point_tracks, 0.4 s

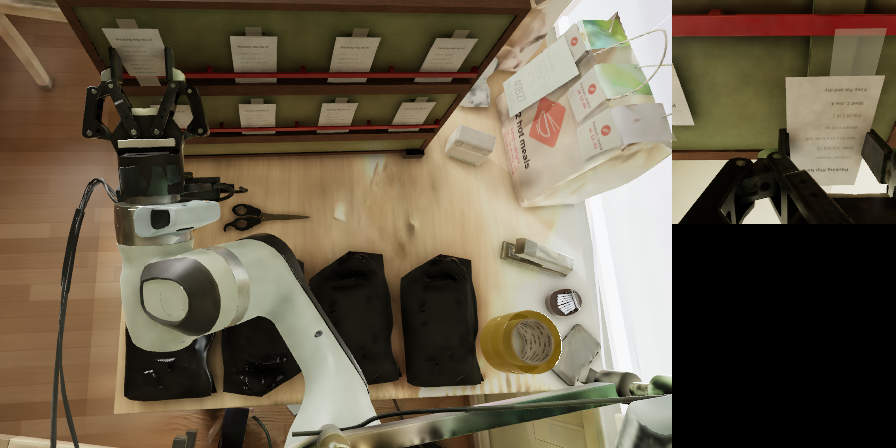R -225 -196 558, -3 -99 -12, -99 5 -15, 56. Camera 899, 13 -26 -96
0: (150.8, 159.5, 0.573)
1: (176.4, 55.6, 0.564)
2: (107.7, 55.6, 0.553)

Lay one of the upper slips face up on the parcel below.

0: (154.8, 165.3, 0.575)
1: (163.0, 57.9, 0.549)
2: (110.1, 64.0, 0.553)
